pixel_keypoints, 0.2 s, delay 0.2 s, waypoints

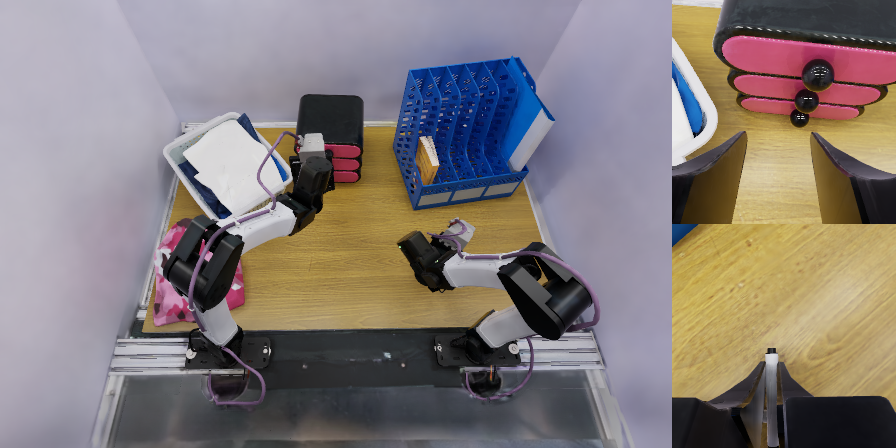R 298 79 1029, 52 -35 78, 80 53 -29, 9. L -56 -142 997, 0 -66 75, 100 -6 -5, 52. Camera 962, 0 -49 -87

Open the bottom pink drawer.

R590571505600540506607545509 L484474555501428541473430543
